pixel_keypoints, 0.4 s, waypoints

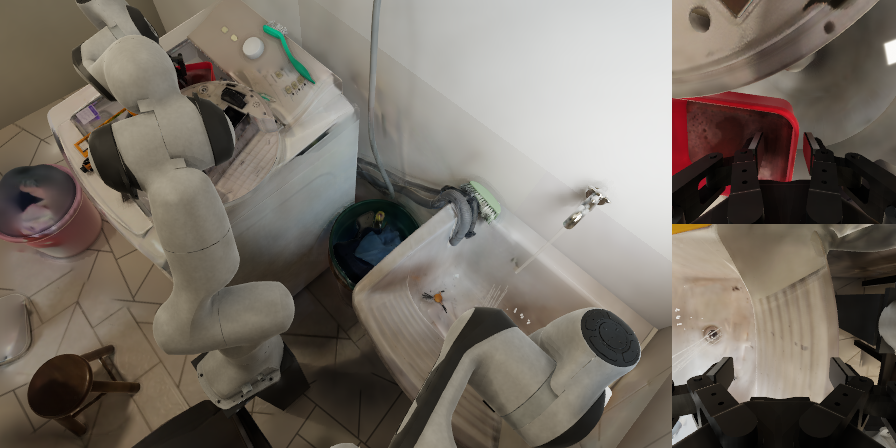R 311 286 759, -1 48 88, -75 58 -33, 85. L -452 -396 1163, 17 26 95, -95 29 10, 36. Camera 1300, 0 -46 -89

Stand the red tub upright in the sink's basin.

L314249503329294503350284504
